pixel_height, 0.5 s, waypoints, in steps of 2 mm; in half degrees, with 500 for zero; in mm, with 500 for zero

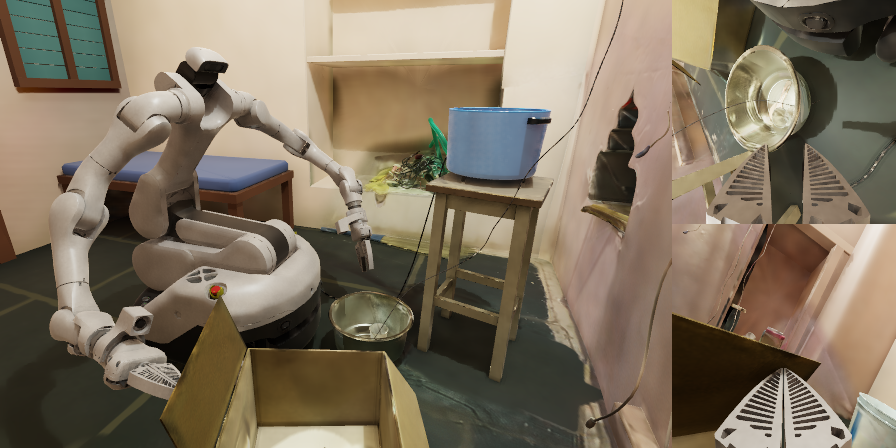R -264 476 470, 82 -5 -56, -53 -42 -74, 0. L 124 648 1279, 19 82 -54, -36 57 74, 50. Camera 899, 0 34 94, 100 0 0

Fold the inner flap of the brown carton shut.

R228376208501483502500 L359267122511528497501
